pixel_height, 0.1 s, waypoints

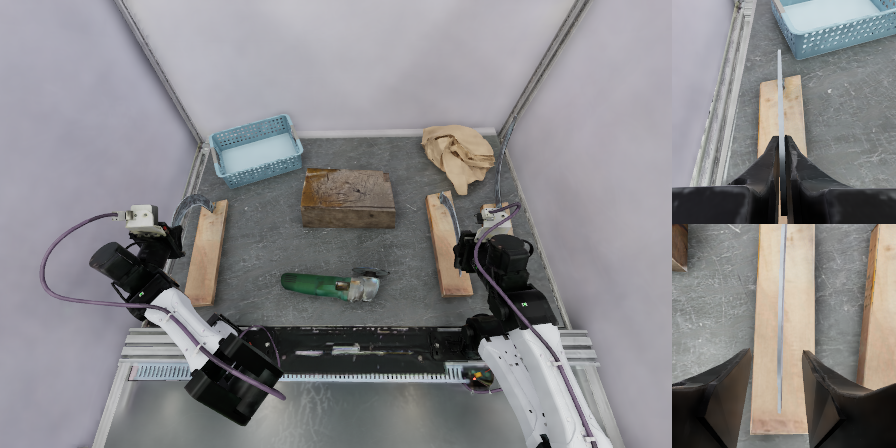R 307 712 327, 0 51 86, 100 1 0, 39. L -418 651 363, -4 21 98, 100 1 3, 2. Camera 855, -3 87 49, 100 3 0

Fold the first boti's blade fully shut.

R465248144499500500499 L176229200492500498524
